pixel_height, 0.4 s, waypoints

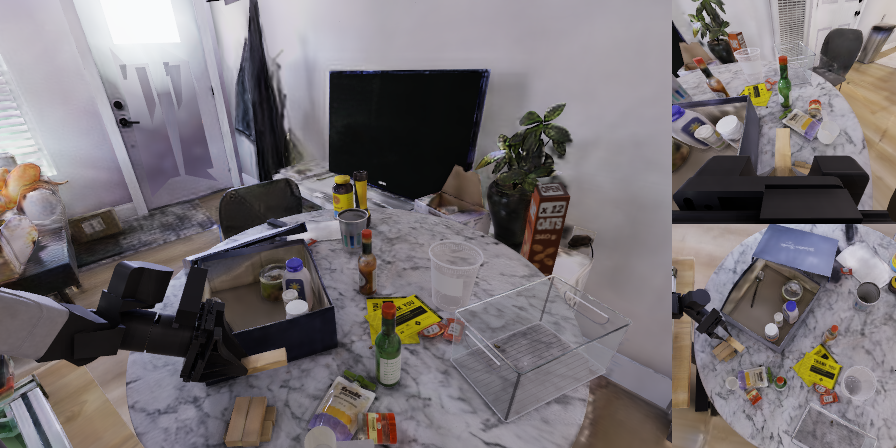R -187 447 380, 86 47 20, 19 7 -98, 22. Camera 554, -3 45 89, 100 6 0

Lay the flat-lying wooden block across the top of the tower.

R221400073491518506478
